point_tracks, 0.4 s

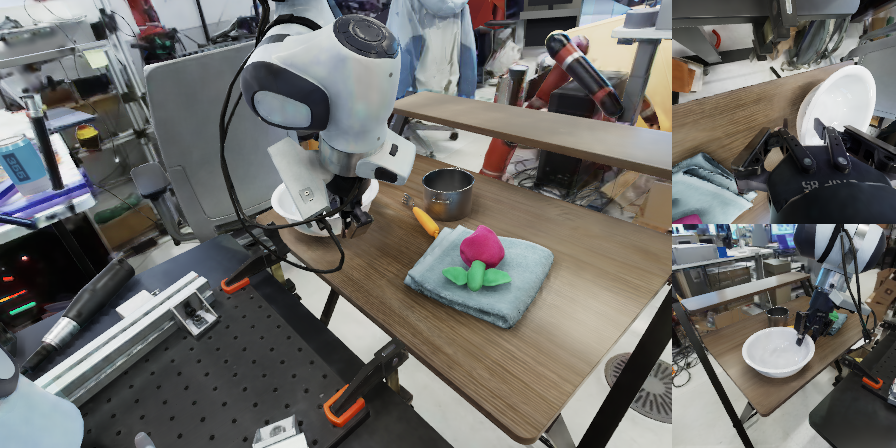R 8 -5 671, -7 54 84, -44 -77 46, 49. Camera 419, -14 -82 -55
0: (346.9, 177.7, 0.570)
1: (349.2, 236.7, 0.655)
2: (331.8, 206.7, 0.687)

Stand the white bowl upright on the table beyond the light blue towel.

0: (352.1, 181.9, 0.583)
1: (348.8, 230.2, 0.677)
2: (341.3, 217.5, 0.690)
